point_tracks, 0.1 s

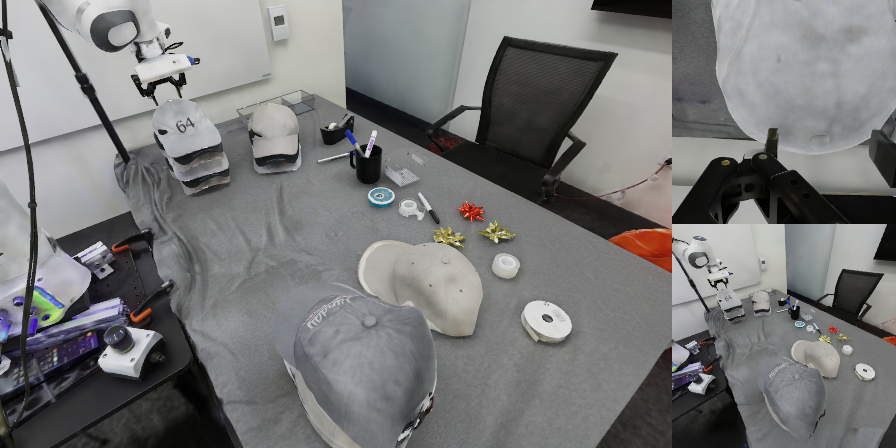R -525 -391 1036, -13 47 87, -83 44 -35, 70. Camera 617, -6 -74 -67
0: (154.4, 64.6, 0.931)
1: (182.2, 94.5, 1.052)
2: (153.3, 103.2, 1.020)

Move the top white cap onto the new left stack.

0: (155.0, 64.8, 0.930)
1: (182.6, 94.7, 1.051)
2: (153.9, 103.3, 1.019)
